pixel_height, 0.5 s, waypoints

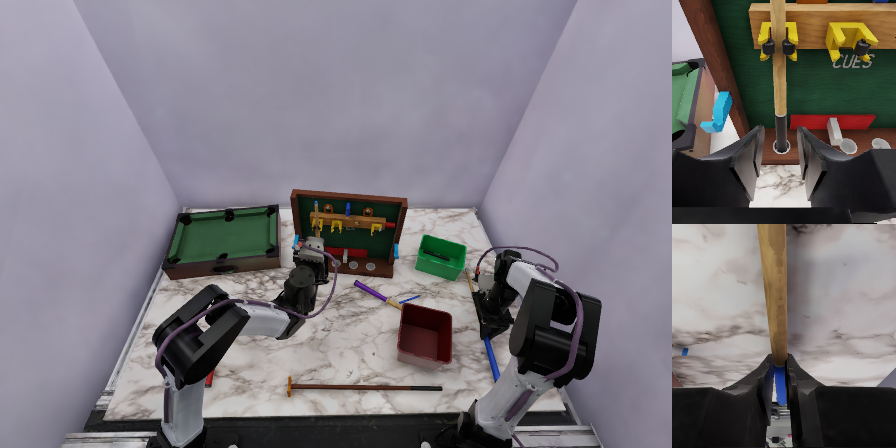R 419 820 358, 0 100 -1, 100 0 -4, 14. L -52 703 548, 11 0 99, 99 0 -11, 32. Camera 840, 1 73 68, 100 -1 0

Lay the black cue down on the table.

R485334020500500500486 L318242134498501501501
